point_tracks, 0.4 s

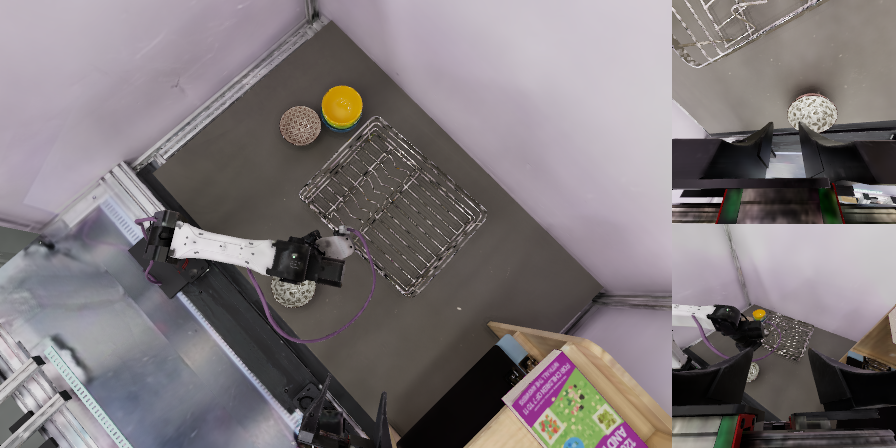R 32 268 692, 27 -95 15, 96 27 -4, 89. L -87 82 1051, 12 -12 99, 45 89 5, 38. Camera 1199, 0 -16 -99
0: (335.1, 467.4, 0.674)
1: (323.2, 380.7, 0.694)
2: (388.1, 400.1, 0.690)
10: (289.3, 268.3, 0.933)
11: (306.1, 268.1, 1.052)
12: (295.2, 247.1, 1.049)

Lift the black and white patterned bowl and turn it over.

0: (335.0, 467.7, 0.674)
1: (323.2, 380.9, 0.694)
2: (388.1, 400.4, 0.690)
10: (288.5, 292.5, 0.936)
11: (301.1, 290.2, 1.058)
12: (292.0, 268.2, 1.053)
